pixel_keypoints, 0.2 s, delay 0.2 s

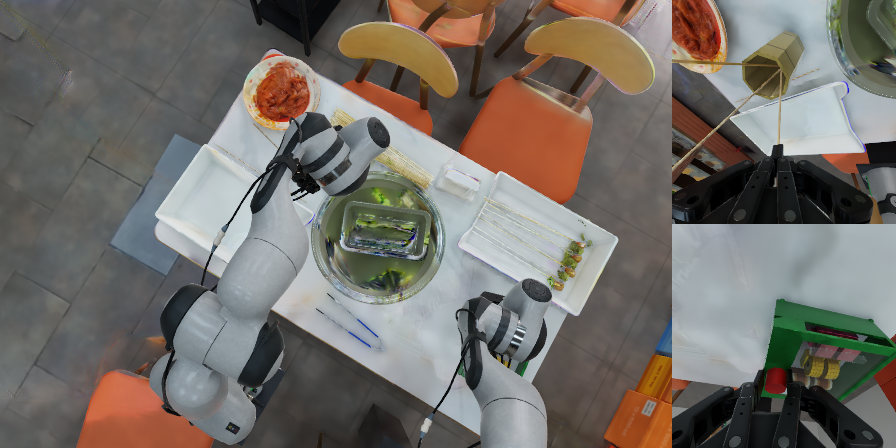R 403 358 1357, -11 60 79, 97 23 -3, 33. L -121 -121 1263, -59 18 79, 44 89 13, 2. Camera 1475, 0 -14 -99

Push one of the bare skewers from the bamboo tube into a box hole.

R658667507635691507652696507 L473412438448436443446427443
